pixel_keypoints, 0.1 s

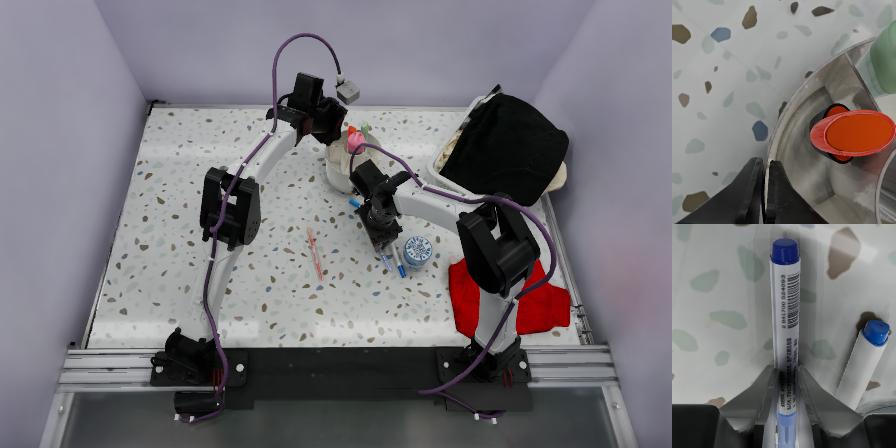R 104 52 1028, -10 34 93, 91 -35 22, 10. L 4 -237 1091, 58 -16 80, 65 68 -34, 4. Camera 945, 3 -47 -88

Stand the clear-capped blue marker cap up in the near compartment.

R541509480531531487539532481 L472364501502369502499362500
